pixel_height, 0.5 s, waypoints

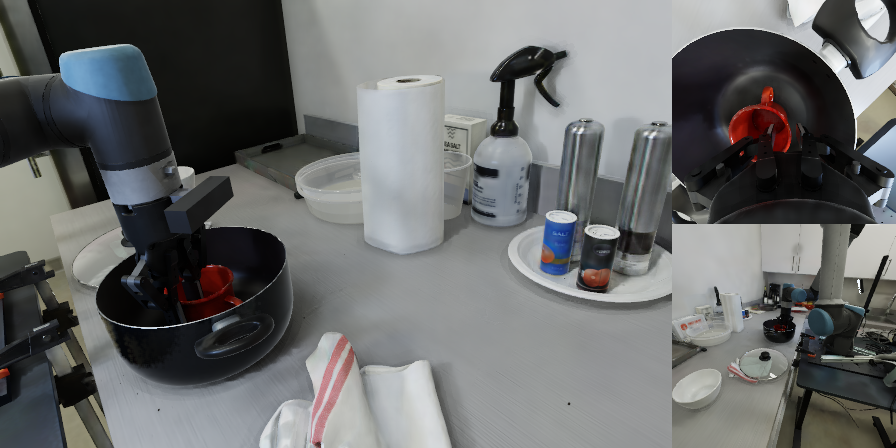R -224 310 450, 0 100 3, -27 3 -96, 33. Camera 387, -4 43 90, 100 10 0

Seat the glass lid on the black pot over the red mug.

R155229166500500500506
